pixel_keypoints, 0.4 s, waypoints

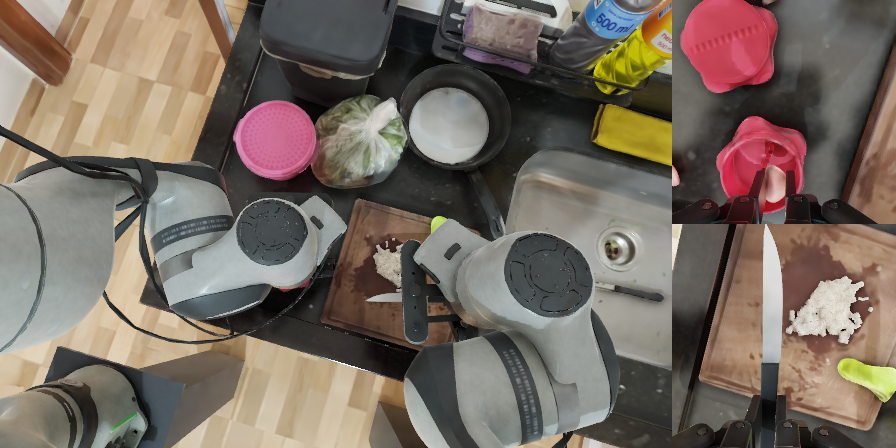R 173 111 728, 0 19 98, 0 -98 19, 14. L -69 82 824, 0 20 98, 100 2 0, 17. Camera 867, 0 -19 -98

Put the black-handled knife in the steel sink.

R664589486636608490637587487 L452558497465571498453571498
